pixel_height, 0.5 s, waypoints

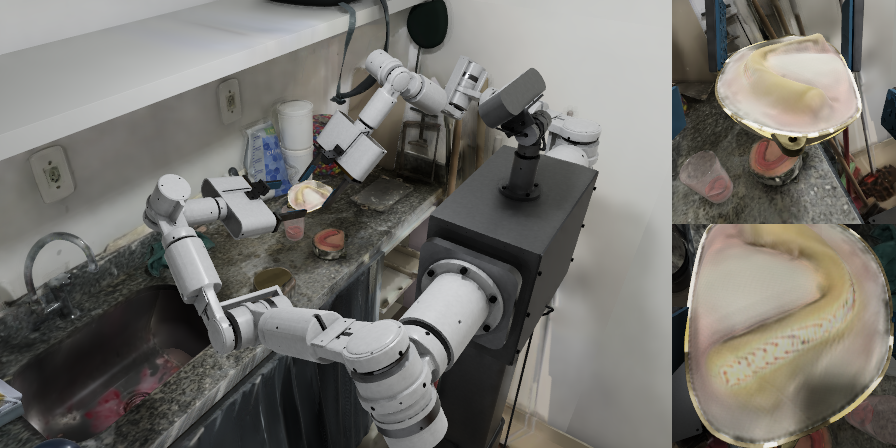R -48 663 1107, -59 78 -19, -59 -27 76, 88. L -109 654 1058, 71 27 65, 59 27 -76, 94. Camera 948, 0 56 83, 100 0 0

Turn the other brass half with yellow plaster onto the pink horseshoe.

R315191287500500500460 L304198278500500500500
